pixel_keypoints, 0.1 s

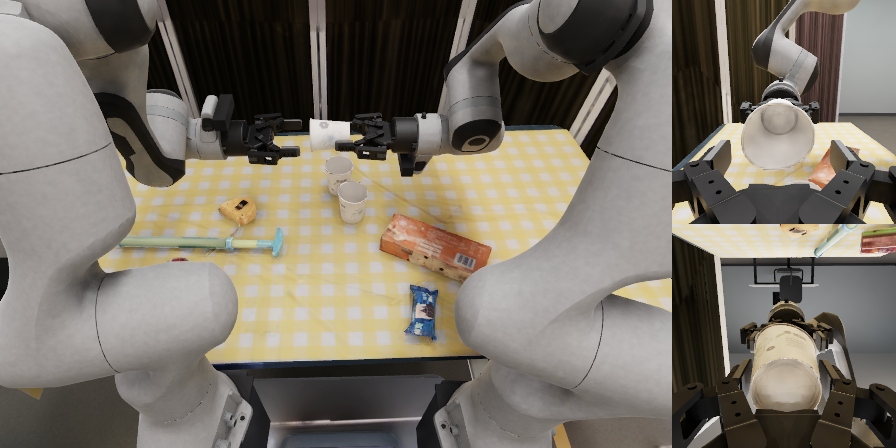R 12 -187 850, -100 2 0, 1 75 -66, 57. L -81 -183 847, 100 -2 1, 2 76 -65, 85. Camera 739, -1 -65 -76

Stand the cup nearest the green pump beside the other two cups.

R561368500505354500506386500 L416371500471395498473347503
